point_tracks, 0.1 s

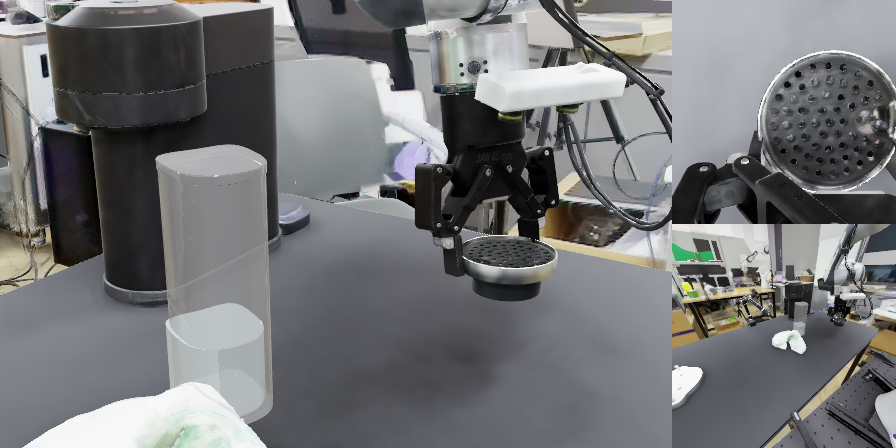R 147 39 778, 11 98 16, -87 17 -46, 80. Camera 381, 0 -94 -34
0: (483.6, 136.8, 0.759)
1: (534.5, 255.5, 0.801)
2: (450.1, 276.0, 0.755)

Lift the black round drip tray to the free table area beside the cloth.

0: (471.3, 142.2, 0.709)
1: (507.3, 272.5, 0.744)
2: (451.3, 285.9, 0.717)
